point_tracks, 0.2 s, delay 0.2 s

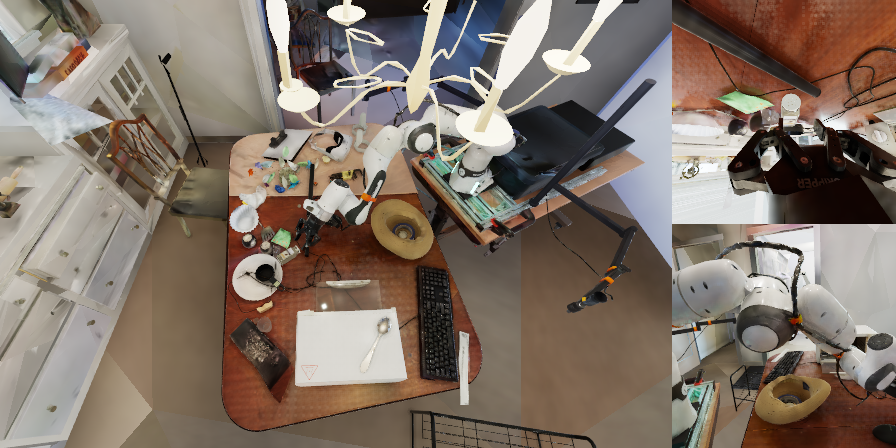R -165 89 1278, -56 75 36, 60 67 -44, 58. Camera 1195, 0 -55 -84
0: (314.0, 223.8, 1.235)
1: (295.4, 237.5, 1.295)
2: (304.7, 249.4, 1.261)

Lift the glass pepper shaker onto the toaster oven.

0: (309.9, 224.0, 1.239)
1: (290.7, 237.4, 1.295)
2: (299.7, 249.3, 1.262)
